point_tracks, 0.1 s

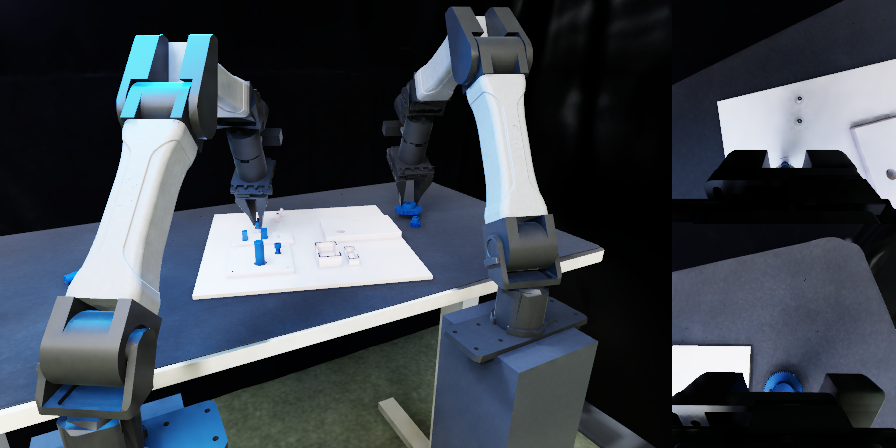R 166 -54 1021, -7 69 72, 99 -6 15, 29. L -160 -8 902, 4 65 76, 100 2 -8, 10. Camera 344, -1 -94 -35
0: (419.2, 158.6, 0.935)
1: (398.2, 201.0, 1.018)
2: (418.9, 199.9, 1.025)
10: (245.2, 176.6, 0.811)
11: (264.3, 220.2, 0.901)
12: (249.7, 219.9, 0.903)

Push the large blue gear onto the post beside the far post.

0: (418.7, 146.4, 0.932)
1: (402.8, 187.4, 1.021)
2: (411.1, 187.0, 1.025)
10: (245.2, 176.6, 0.811)
11: (261.8, 220.2, 0.902)
12: (252.1, 219.9, 0.903)
